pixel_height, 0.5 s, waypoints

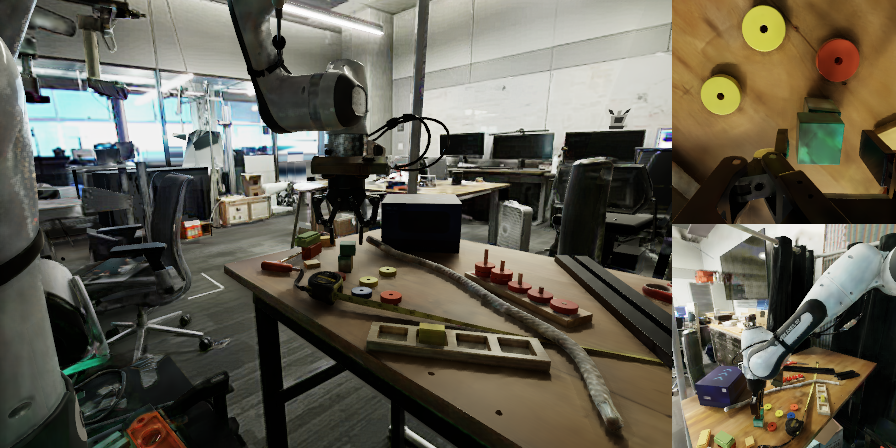R 19 191 717, 0 100 -1, -100 0 8, 51. Camera 259, 0 21 98, 100 2 0

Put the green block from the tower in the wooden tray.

R348242064501501500499
